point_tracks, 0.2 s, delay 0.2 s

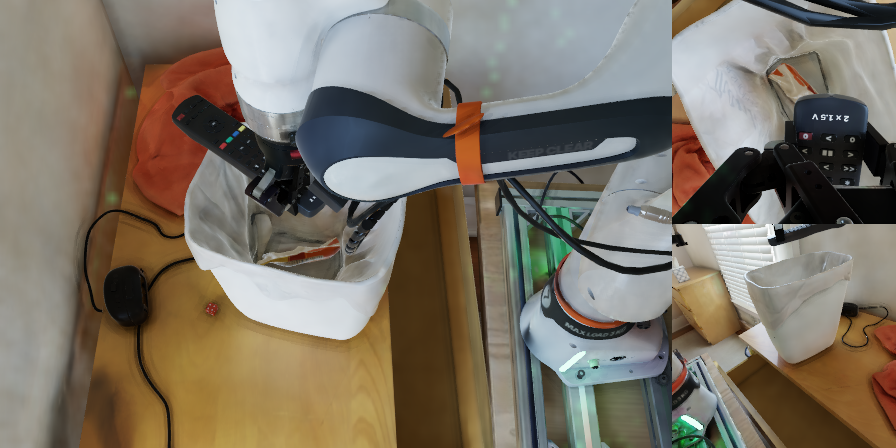R -37 -40 783, 4 42 91, -59 74 -32, 49. Camera 1022, 0 -51 -86
0: (293.9, 132.4, 0.674)
1: (321.5, 167.6, 0.794)
2: (285.3, 211.4, 0.771)

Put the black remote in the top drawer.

0: (319.3, 85.3, 0.711)
1: (332.6, 139.7, 0.823)
2: (316.8, 155.1, 0.814)
